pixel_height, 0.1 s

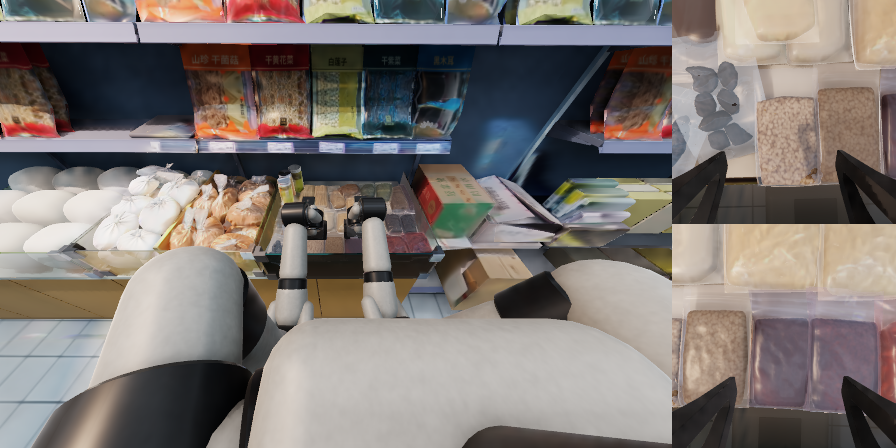R 86 523 463, -2 88 47, 100 0 4, 70. L -89 522 460, 1 86 51, 100 -1 0, 74. Base. Camera 643, 0 72 70, 100 0 0

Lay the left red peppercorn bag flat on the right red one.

R359233121500500500501 L311233122500500500501 B510498500
